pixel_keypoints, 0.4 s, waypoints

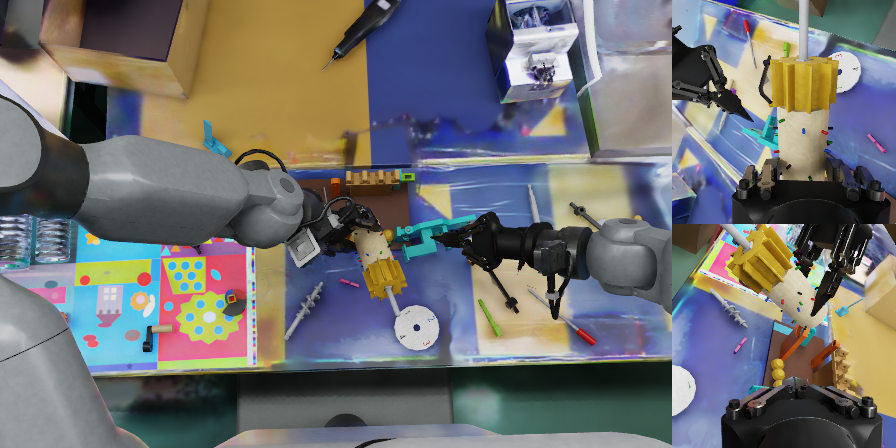R 167 22 985, -73 -5 69, -13 -97 -21, 0. L 54 23 965, 53 16 83, -73 59 35, 50. Camera 1135, 0 -26 -96

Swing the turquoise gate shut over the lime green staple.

R668511524611518532611501536 L496486505530510497544502508
